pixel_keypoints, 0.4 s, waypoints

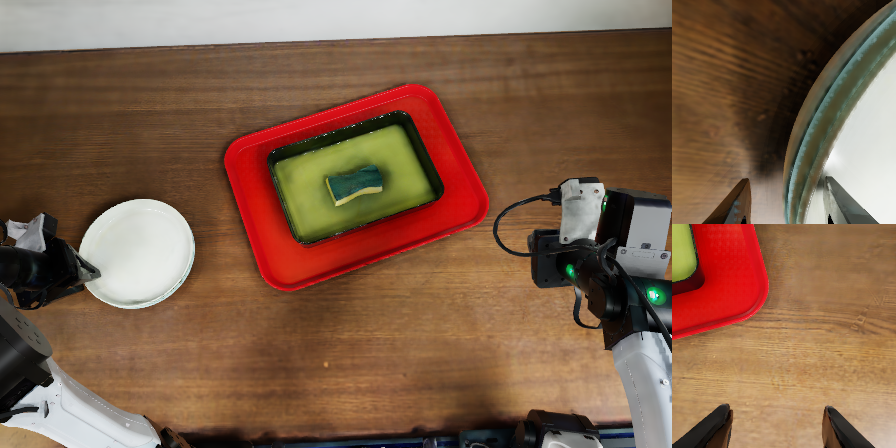R 289 25 757, -3 -22 97, 100 -6 2, 42. L -404 89 896, 36 20 91, 80 -56 -19, 35. Camera 889, 0 -37 -93

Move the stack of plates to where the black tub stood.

R753565500689528500731524500 L171557451254556457226587458
